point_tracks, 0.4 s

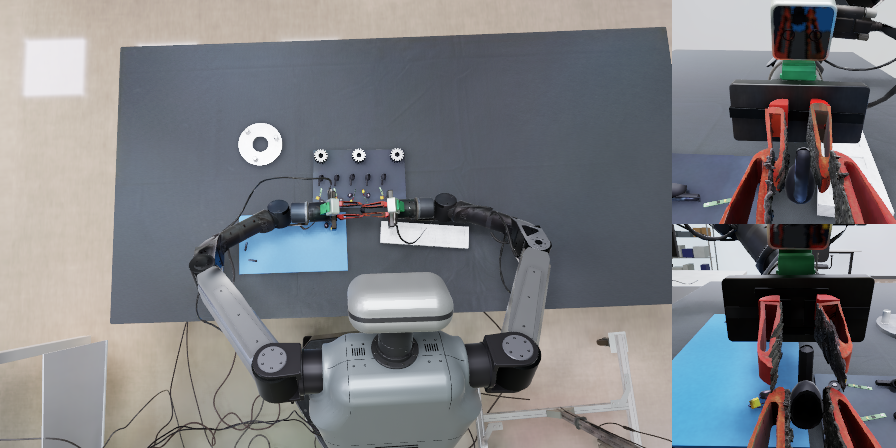R 87 -39 1406, -100 4 -1, -4 -99 12, 13. L 67 -40 1392, 100 -4 1, 4 99 -13, 24. Camera 1482, 0 -13 -99
0: (407.2, 209.1, 1.407)
1: (366.3, 216.3, 1.404)
2: (365.8, 204.9, 1.408)
10: (317.5, 211.6, 1.391)
11: (359.5, 217.6, 1.389)
12: (358.8, 202.4, 1.394)

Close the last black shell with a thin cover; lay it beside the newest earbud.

0: (412.4, 208.0, 1.407)
1: (371.3, 212.9, 1.407)
2: (371.0, 206.1, 1.409)
10: (312.1, 212.1, 1.392)
11: (354.1, 218.1, 1.390)
12: (353.4, 202.8, 1.396)
